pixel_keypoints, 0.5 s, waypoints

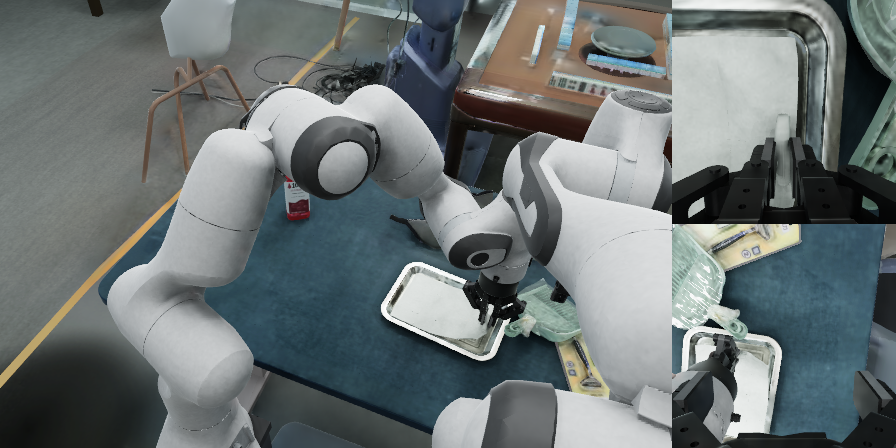R 359 84 891, -1 70 71, -35 67 -66, 85. L 320 198 1171, 1 74 68, 87 32 -36, 9. Camera 1012, 0 -71 -71

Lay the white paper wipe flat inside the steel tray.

L662582501655639506646633503
